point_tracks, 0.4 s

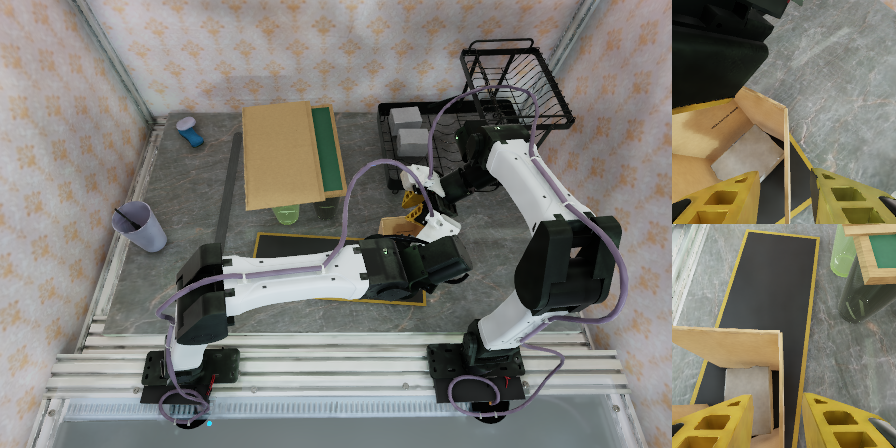R 154 -27 776, -71 42 56, -11 -85 51, 29. L 176 58 728, 41 -15 90, 80 53 -27, 29. Camera 854, 0 -49 -87
0: (460.7, 183.6, 0.709)
1: (411.7, 221.1, 0.764)
2: (406.8, 201.8, 0.788)
10: (411.5, 269.4, 0.620)
11: (436.0, 260.4, 0.721)
12: (414.5, 246.6, 0.735)

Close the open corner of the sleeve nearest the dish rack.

0: (454.0, 189.5, 0.726)
1: (405.9, 224.7, 0.781)
2: (401.6, 206.1, 0.805)
10: (412.1, 269.9, 0.639)
11: (436.9, 261.9, 0.739)
12: (415.6, 248.2, 0.754)
